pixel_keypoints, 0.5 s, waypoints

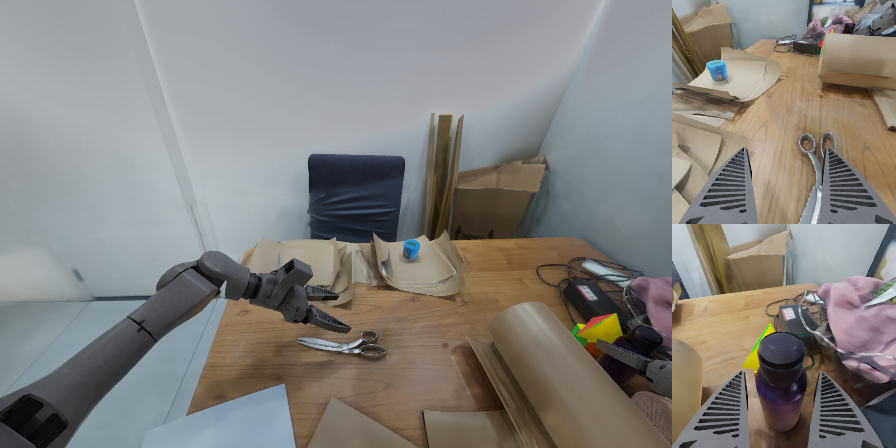R 655 285 604, 26 8 96, 95 18 -27, 94. L 10 231 712, 78 39 49, 26 51 -82, 98. Base. Camera 657, 0 -84 -54

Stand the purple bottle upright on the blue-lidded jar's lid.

R842728500759678502825703499 L481625495520691448520627467 B500500500
